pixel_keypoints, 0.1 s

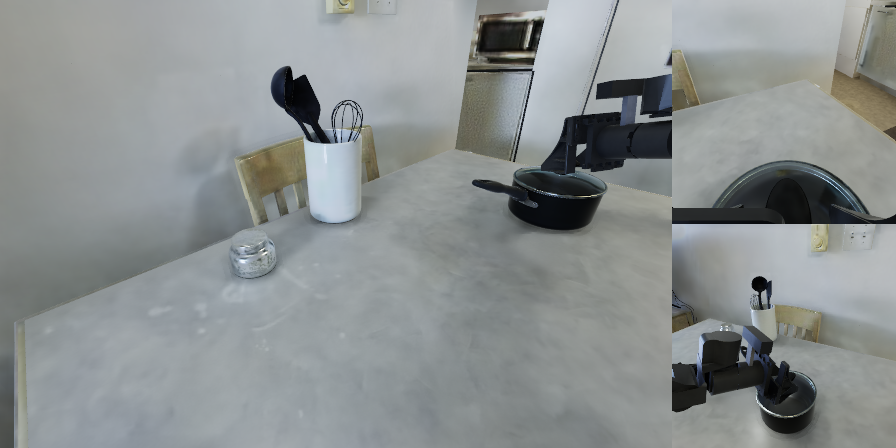R 464 -119 668, -24 -20 95, 97 -14 21, 74. Camera 360, -4 -87 -50

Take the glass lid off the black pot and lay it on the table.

R785412504703414504740407504
